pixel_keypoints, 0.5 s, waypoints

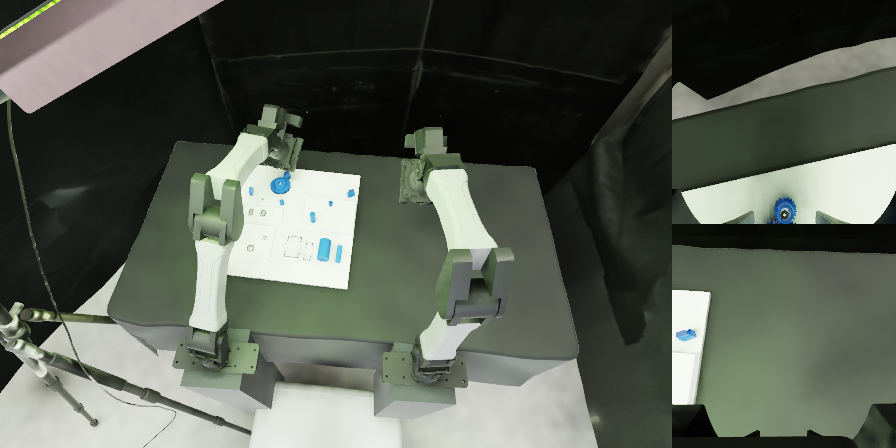R 198 -56 947, 2 2 100, 100 6 -2, 40. L -155 -169 1129, 18 -2 98, 94 29 -17, 51. Camera 932, 1 -52 -86

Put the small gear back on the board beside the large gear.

R587461500566467500586469500 L437416513459427513442419511
